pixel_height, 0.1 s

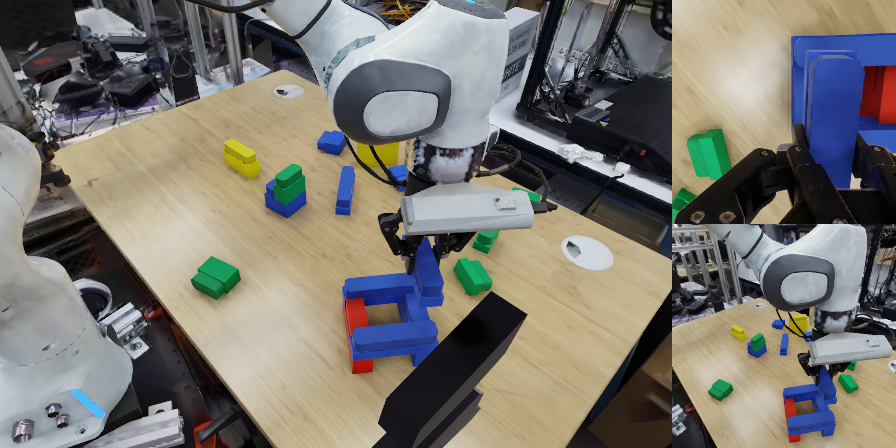R 123 470 430, 0 100 -3, -100 -1 -8, 31. Camera 624, 0 68 74, 100 0 0

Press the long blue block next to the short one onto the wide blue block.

R422277131503496500469
